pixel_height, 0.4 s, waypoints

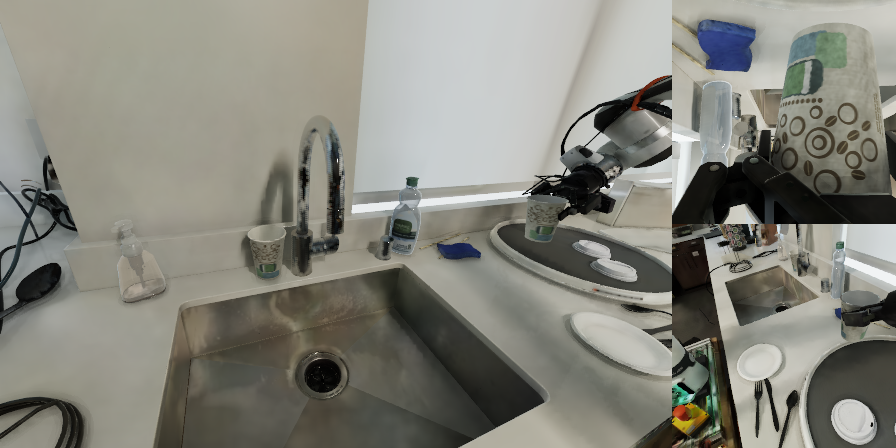R 575 232 678, -78 55 -30, 34 -3 -94, 78. Camera 395, 2 40 92, 100 -5 0

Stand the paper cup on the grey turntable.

R543223123501493502501
